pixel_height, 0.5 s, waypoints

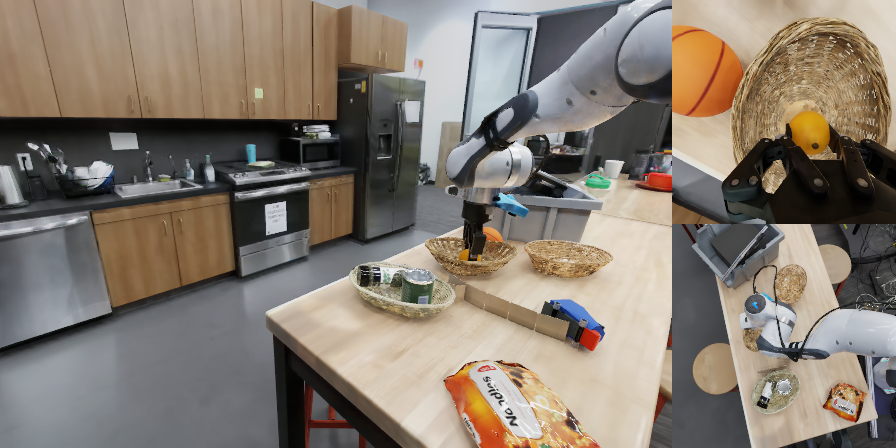R 374 370 817, 0 100 -1, -17 -1 -99, 50. Camera 403, 0 32 95, 100 -1 0

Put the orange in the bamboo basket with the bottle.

R468258033501503500460
